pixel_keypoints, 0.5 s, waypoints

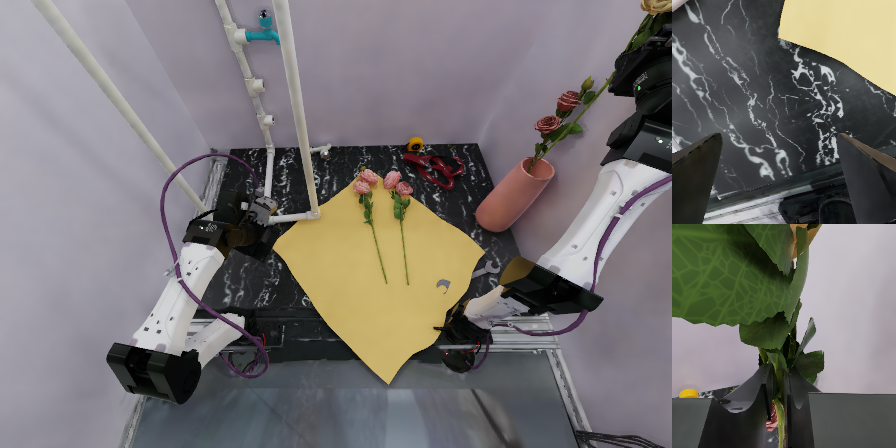R 533 -304 480, 26 -90 35, 96 19 -21, 7. L -237 62 774, 9 3 100, 89 44 -10, 86. Camera 852, -2 -51 -86

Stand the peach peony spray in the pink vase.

R800337516785263514797265517 L400535500
